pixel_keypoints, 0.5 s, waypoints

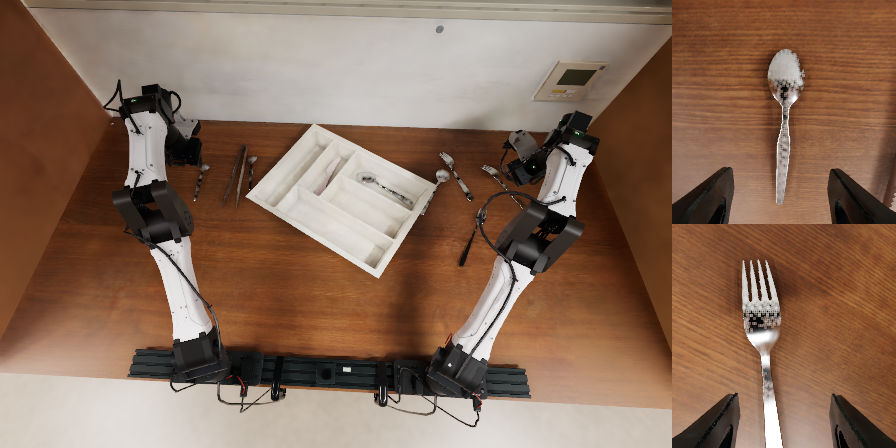R 508 -146 909, 1 5 100, 88 -47 2, 44. L -410 -172 910, -4 28 96, 100 9 1, 47. Camera 819, 0 -45 -89

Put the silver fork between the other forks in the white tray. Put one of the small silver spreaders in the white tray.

R704411509666436507688418509 L340382521371418516346414518
